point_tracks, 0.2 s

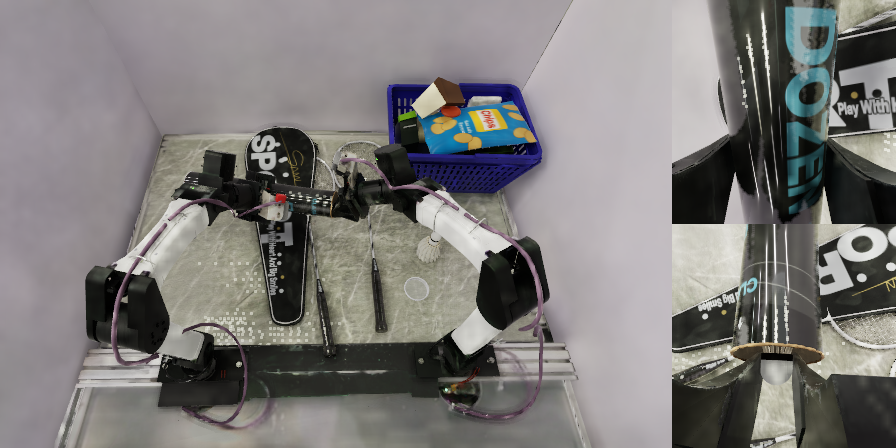R -2 -41 896, -88 7 47, 22 -81 55, 23. L -177 -74 932, 60 -5 80, -13 98 16, 65. Camera 949, 2 -52 -85
0: (381.4, 202.4, 0.840)
1: (333.3, 214.4, 0.885)
2: (337.2, 200.6, 0.908)
10: (226.7, 194.2, 0.835)
11: (264.4, 211.3, 0.939)
12: (267.8, 178.0, 0.925)

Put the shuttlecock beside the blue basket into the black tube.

0: (379.1, 200.1, 0.837)
1: (330.8, 211.6, 0.881)
2: (334.5, 198.2, 0.903)
10: (227.0, 194.1, 0.835)
11: (265.7, 203.3, 0.934)
12: (267.4, 185.9, 0.927)
